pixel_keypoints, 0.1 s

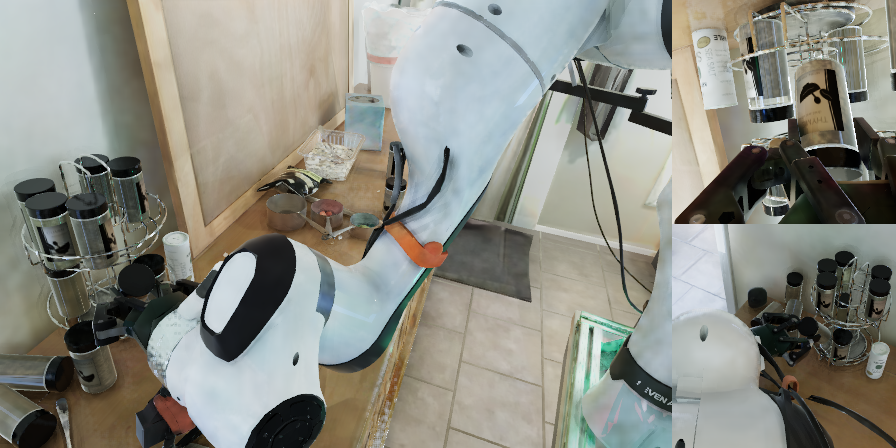R -259 88 593, -65 -20 73, -76 20 -62, 42. Camera 520, 6 -84 -53

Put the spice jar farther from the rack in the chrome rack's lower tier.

R316655510303611501284618545
